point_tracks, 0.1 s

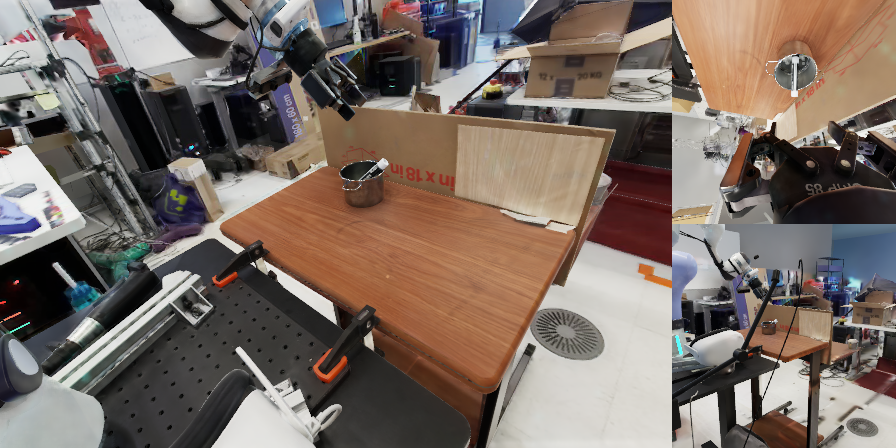R 42 -217 624, 71 68 21, 31 -56 77, 87. Camera 359, -14 -83 -55
0: (312.8, 62.2, 0.599)
1: (350.4, 119.7, 0.583)
2: (364.7, 103.4, 0.665)

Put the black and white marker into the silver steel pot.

0: (312.6, 61.9, 0.598)
1: (349.7, 119.8, 0.582)
2: (364.3, 103.6, 0.664)
